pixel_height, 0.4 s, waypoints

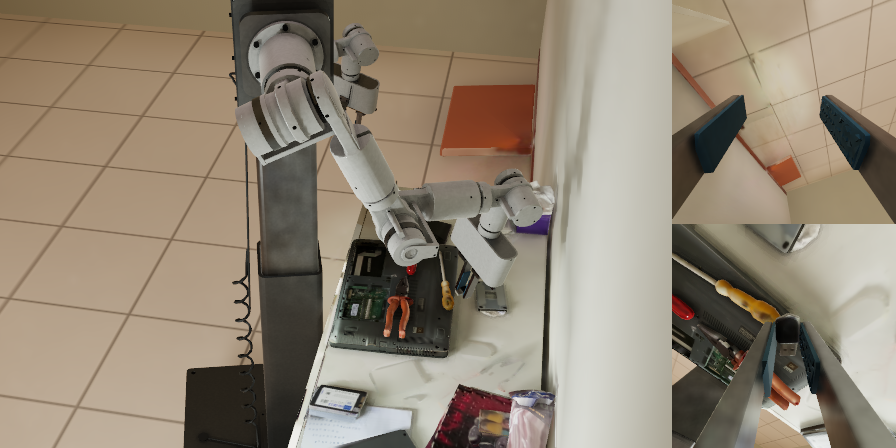R 277 1346 1660, -18 97 16, 48 23 -85, 18. L 29 1347 2371, -5 97 24, -86 -16 48, 59. Base. Camera 1453, 0 58 82, 100 0 0

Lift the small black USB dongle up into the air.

R429263124538500526482 L346125106500500500501 B500500500
